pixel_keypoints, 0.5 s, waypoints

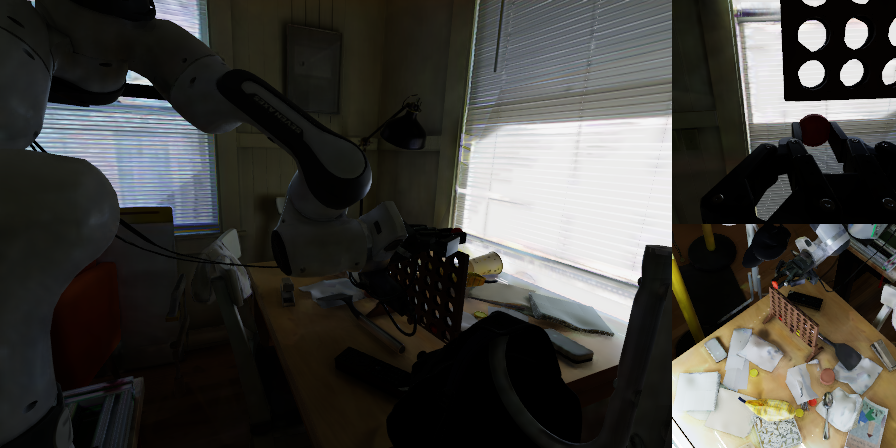R 226 23 631, 91 -6 42, -42 -23 88, 32. Camera 431, 2 -98 -22

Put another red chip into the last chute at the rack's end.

R568533499623528523615524479
